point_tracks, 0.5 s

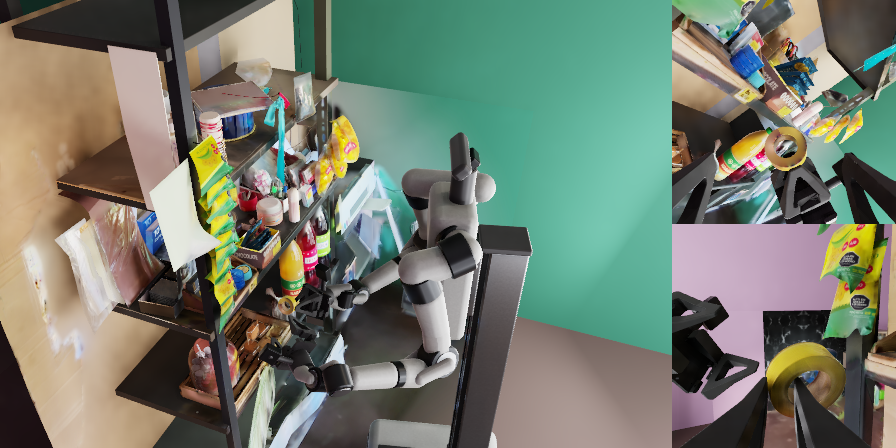R -112 226 1755, -63 11 -77, -74 -36 56, 17. L -137 275 1654, -43 -63 64, 57 -74 -35, 80. Base. Camera 1197, 0 -83 -56
0: (323.6, 297.5, 1.847)
1: (300.1, 309.2, 1.745)
2: (290.7, 303.4, 1.765)
10: (301.7, 366.1, 1.577)
11: (293.9, 316.7, 1.636)
12: (272.7, 343.3, 1.671)
base: (0.000, 0.000, 0.000)

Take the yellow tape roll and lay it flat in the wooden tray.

0: (314.8, 312.7, 1.791)
1: (286.9, 317.9, 1.693)
2: (279.2, 312.6, 1.715)
10: (301.7, 366.2, 1.577)
11: (293.8, 316.8, 1.636)
12: (272.8, 343.3, 1.671)
base: (0.000, 0.000, 0.001)
